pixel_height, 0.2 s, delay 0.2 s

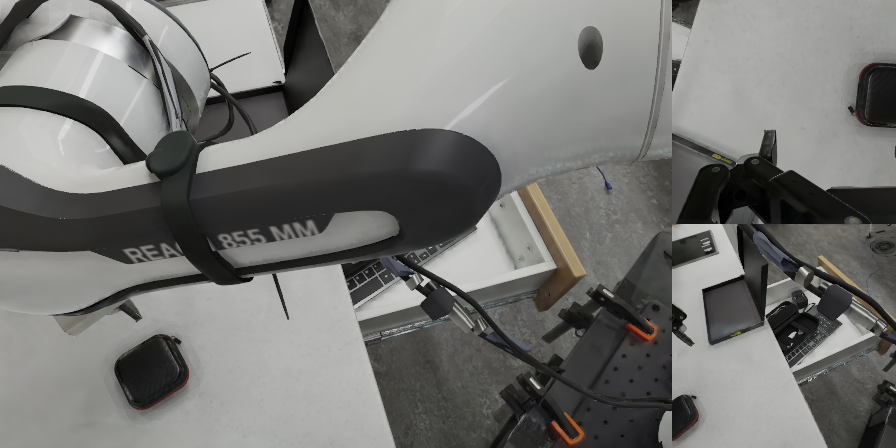R -170 498 204, 15 99 -7, -77 8 -63, 81. Camera 632, 0 87 49, 100 0 0

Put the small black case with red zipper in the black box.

R122351105489509502501
